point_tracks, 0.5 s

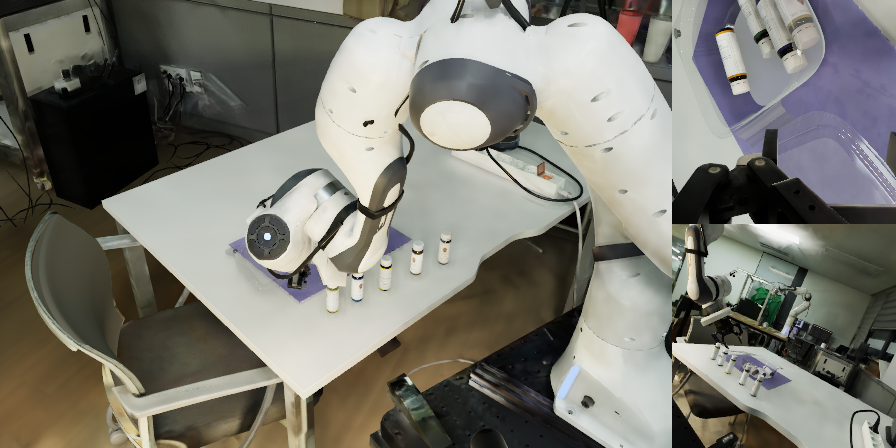R -57 62 1227, 12 13 98, -12 99 -11, 69. Camera 836, 0 -82 -58
0: (296.6, 249.8, 1.108)
1: (310.4, 232.9, 1.232)
2: (304.9, 277.0, 1.222)

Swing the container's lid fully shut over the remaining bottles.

0: (295.9, 254.7, 1.117)
1: (310.1, 237.5, 1.240)
2: (304.4, 281.6, 1.230)
